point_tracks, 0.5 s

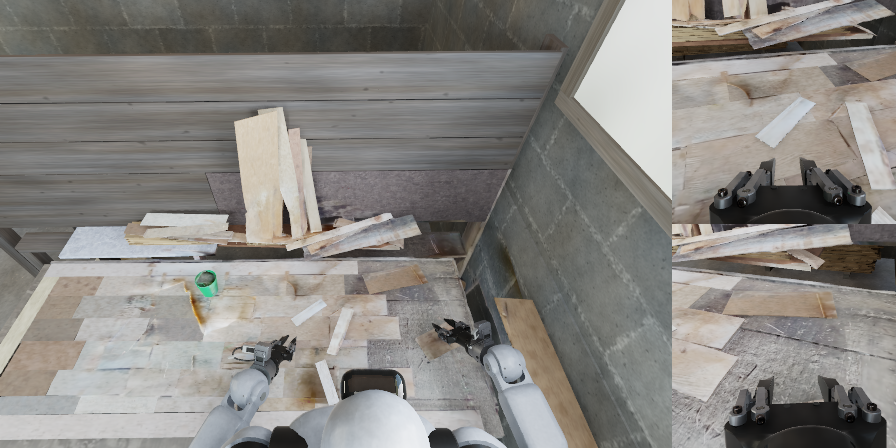R 367 349 1238, -32 -12 94, 93 -24 28, 50. L -153 393 1207, 27 -15 95, 96 14 -25, 28. Camera 1228, 0 -67 -74
0: (461.9, 337.1, 1.125)
1: (431.2, 325.8, 1.228)
2: (448.0, 319.4, 1.248)
10: (276.7, 355.4, 1.093)
11: (298.2, 339.4, 1.201)
12: (285.3, 336.3, 1.213)

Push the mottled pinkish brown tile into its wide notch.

0: (458.8, 320.9, 1.171)
1: (430.4, 311.5, 1.274)
2: (443.5, 306.4, 1.292)
10: (291.1, 343.5, 1.127)
11: (309.6, 328.7, 1.236)
12: (300.9, 326.7, 1.245)
